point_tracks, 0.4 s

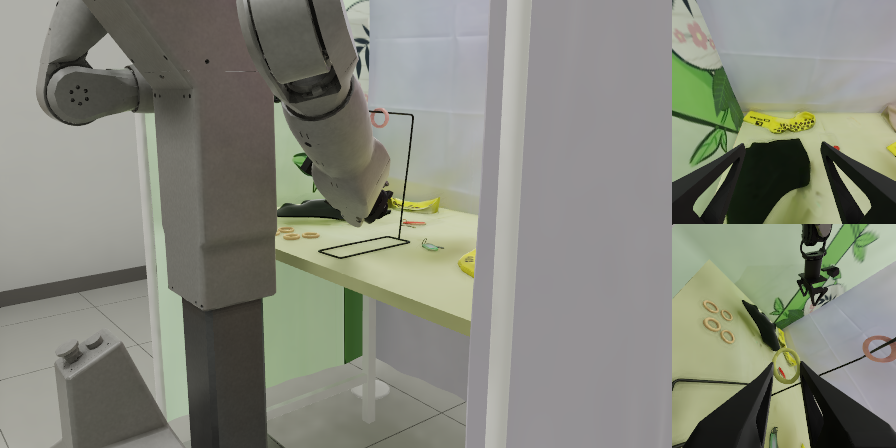R 20 -87 1249, -14 -22 96, 54 -83 -12, 31. L -18 -288 1593, 75 26 61, 60 13 -79, 89. Camera 338, -1 -98 -22
0: (356.4, 191.0, 1.133)
1: (339.3, 191.3, 1.252)
2: (353.1, 170.0, 1.246)
10: (291.7, 93.4, 1.520)
11: (341.8, 111.1, 1.550)
12: (316.5, 111.6, 1.636)

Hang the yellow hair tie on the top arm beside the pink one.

0: (340.3, 148.1, 1.080)
1: (327.3, 137.6, 1.196)
2: (338.8, 114.0, 1.176)
10: (291.0, 93.0, 1.521)
11: (341.1, 110.7, 1.551)
12: (315.8, 111.2, 1.637)
